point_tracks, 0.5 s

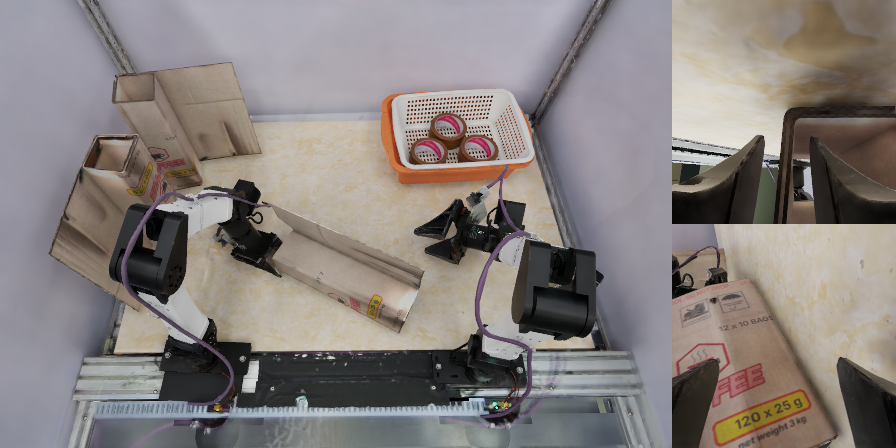R 217 36 985, -78 -20 59, 43 52 74, 87. L -141 107 1013, 36 61 70, 50 -76 41, 33. Camera 961, -3 -49 -87
0: (474.6, 251.1, 0.915)
1: (419.9, 227.7, 0.946)
2: (431.4, 249.4, 1.025)
10: (255.2, 238.7, 0.929)
11: (285.1, 258.6, 1.024)
12: (273.4, 275.7, 1.003)

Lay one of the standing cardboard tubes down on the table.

0: (474.6, 251.1, 0.915)
1: (419.8, 227.7, 0.946)
2: (431.3, 249.4, 1.025)
10: (255.1, 239.0, 0.930)
11: (281.3, 264.1, 1.018)
12: (276.9, 270.6, 1.010)
